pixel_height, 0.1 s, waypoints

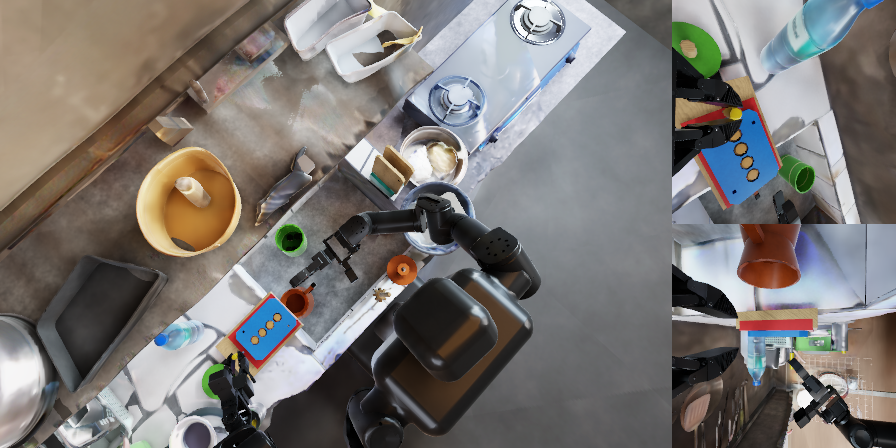R -141 1301 44, -79 0 -62, 0 -100 0, 39. L -300 1206 -182, -23 77 60, 93 0 36, 16. Camera 1472, 0 98 19, 100 0 0

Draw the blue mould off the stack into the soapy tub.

R294283171500500500501 L241353266500500500484
